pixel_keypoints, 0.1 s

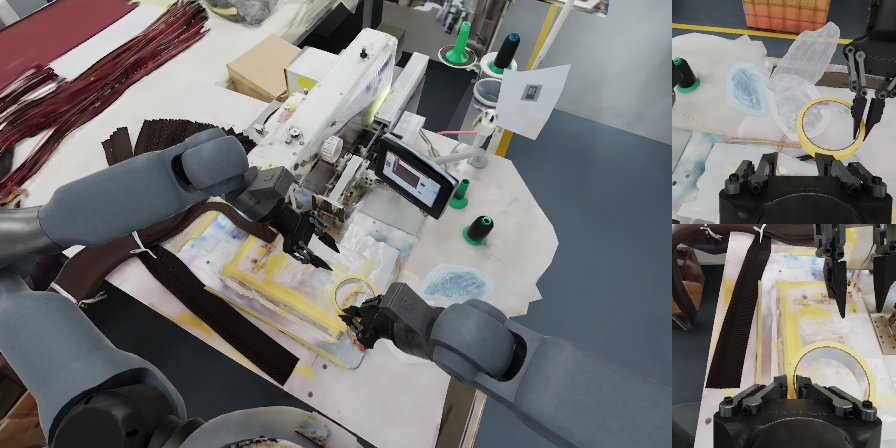R 14 180 665, -53 11 84, 53 -73 43, 9. L -7 72 681, 60 57 56, -33 82 -47, 41. Camera 862, 0 -50 -87

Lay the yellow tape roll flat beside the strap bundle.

R542641506502636509507623503 L464503498497571501506536496
